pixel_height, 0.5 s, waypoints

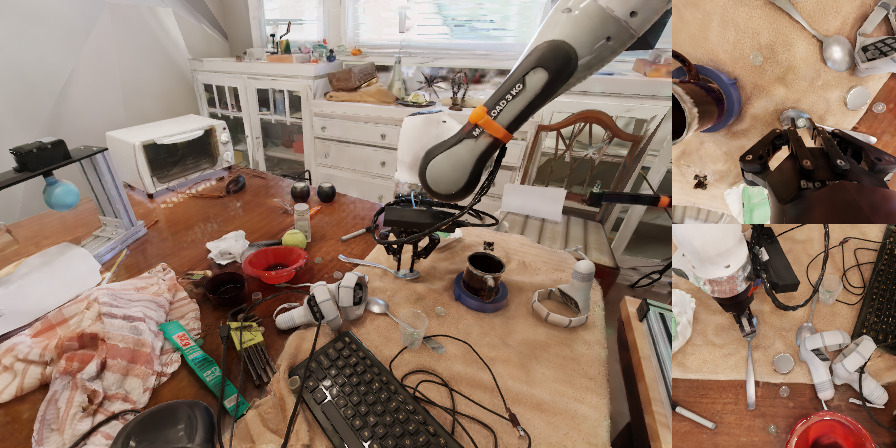R 157 481 602, -2 100 -9, -98 0 19, 22. Camera 512, -1 52 86, 100 1 0

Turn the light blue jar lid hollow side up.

R404266032498501500499
